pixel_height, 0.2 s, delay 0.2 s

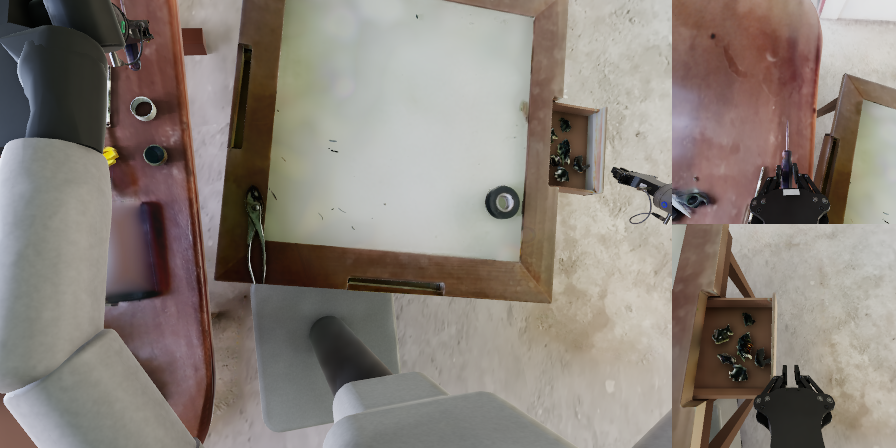R 856 836 179, 6 87 50, 99 -1 -10, 12. L -221 670 328, -9 94 34, 96 0 27, 22. Camera 849, 17 98 5, 99 -17 0

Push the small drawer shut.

R598170000499499501499 L136051142499500500478
